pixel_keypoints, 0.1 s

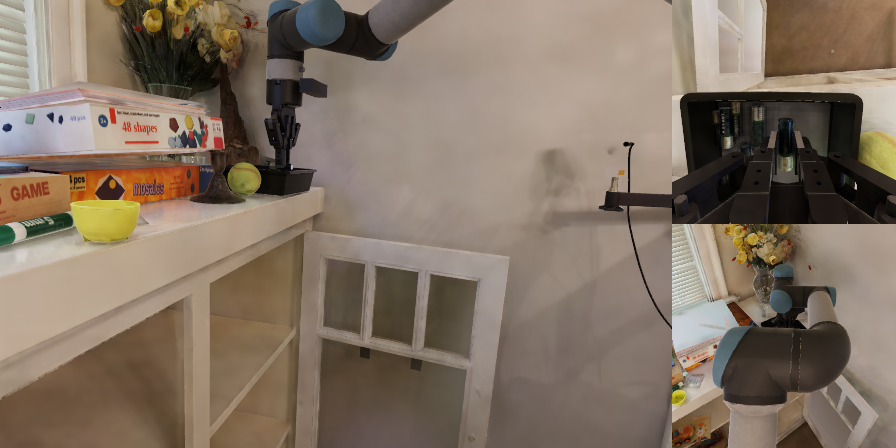R -113 -139 905, -5 98 17, -31 15 -94, 13. Camera 103, 6 -98 -18

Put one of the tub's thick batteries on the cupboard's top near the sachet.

R465261442463355438460354450
